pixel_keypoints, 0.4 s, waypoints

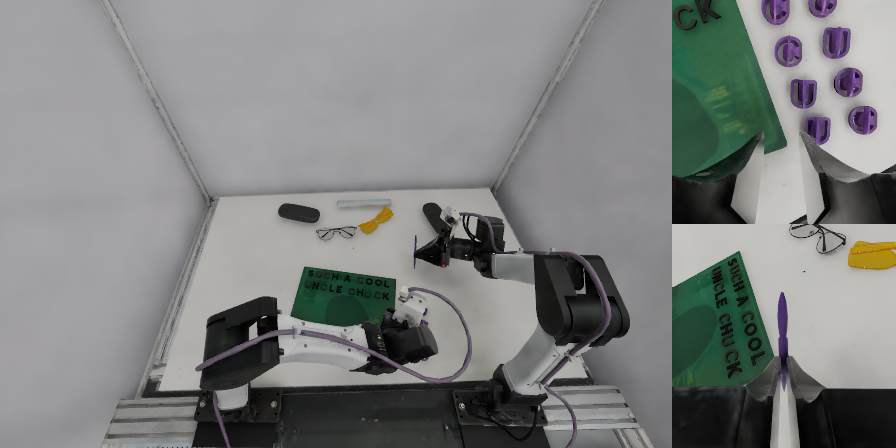R 241 83 851, -89 -14 44, 45 -45 77, 6. L 156 289 750, 37 -4 93, 87 35 -33, 30. Camera 825, -3 -65 -76

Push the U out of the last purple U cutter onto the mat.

R629555473584553496586548487 L538660538563653525531631542
